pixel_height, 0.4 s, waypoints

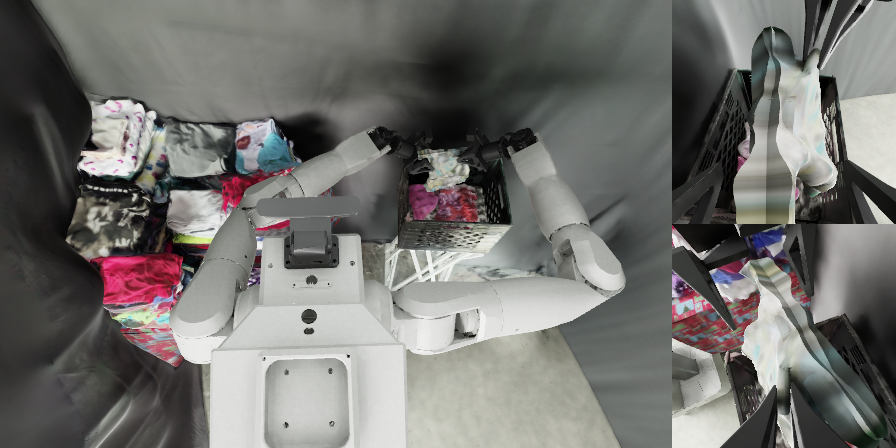R 422 1024 789, -65 71 28, 40 1 92, 9. L 325 1056 815, 86 50 3, 3 0 -100, 89. Camera 1525, 0 88 47, 100 0 0

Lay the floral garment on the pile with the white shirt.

R461159501500500500491 L429159468500499500460
